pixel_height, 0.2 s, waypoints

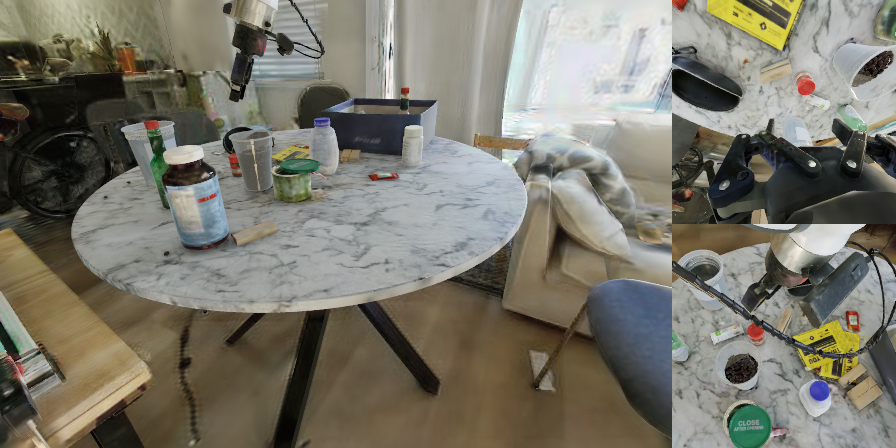R -253 103 868, -37 92 -10, 13 -5 -99, 88. Camera 284, -2 47 88, 100 4 0

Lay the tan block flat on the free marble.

R251113143502472509500
